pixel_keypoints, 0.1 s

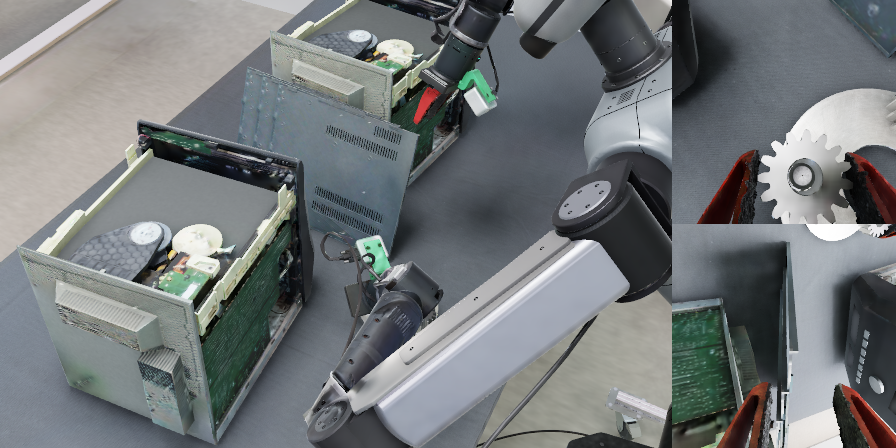R 145 -182 1289, -40 75 52, -53 28 -80, 32. L 53 118 1298, -23 10 97, 94 -23 25, 42. Camera 1015, 0 -73 -68

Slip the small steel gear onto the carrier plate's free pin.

R623239500594330499582338502 L553610504537609500526614508
